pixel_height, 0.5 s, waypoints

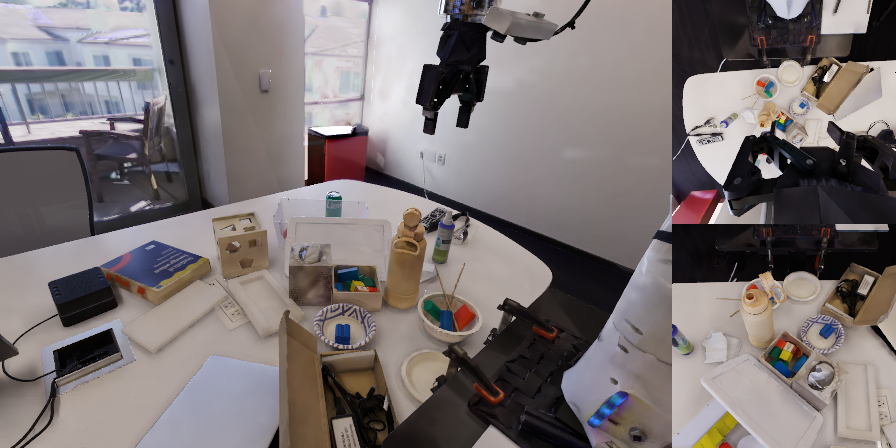R 194 131 602, 1 100 -1, -79 -1 -62, 88. Camera 641, 2 46 89, 100 -4 0

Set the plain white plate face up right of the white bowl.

R442154474497474501500
